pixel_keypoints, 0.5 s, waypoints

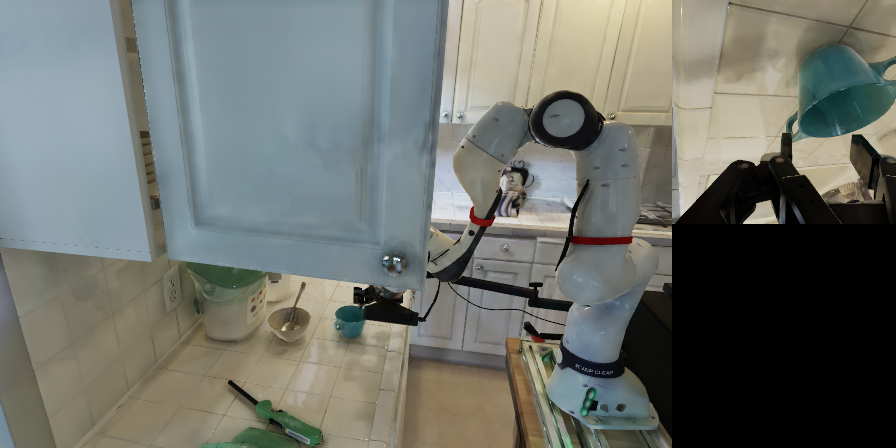R 95 234 1206, -23 50 84, -97 -16 -17, 44. Camera 730, 0 -94 -33

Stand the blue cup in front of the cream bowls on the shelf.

R539619551540642546516636549
